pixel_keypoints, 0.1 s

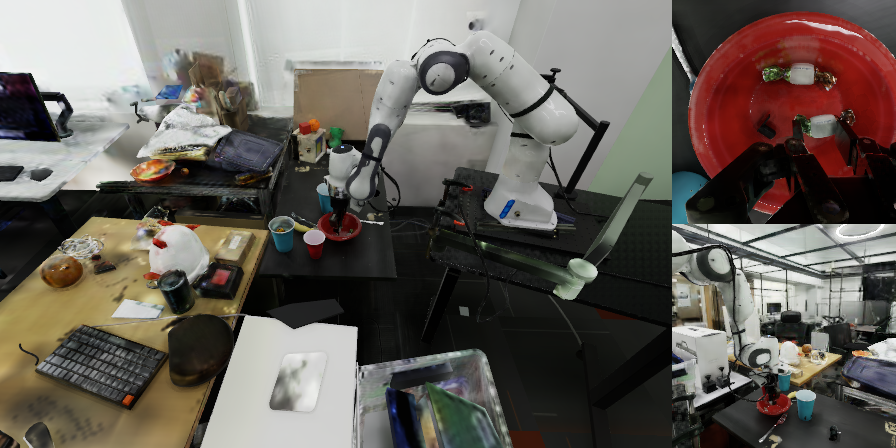R 7 11 1344, -3 76 64, -38 59 -72, 29. Camera 926, 0 -76 -64

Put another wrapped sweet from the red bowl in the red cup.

R503457474504492468501497483
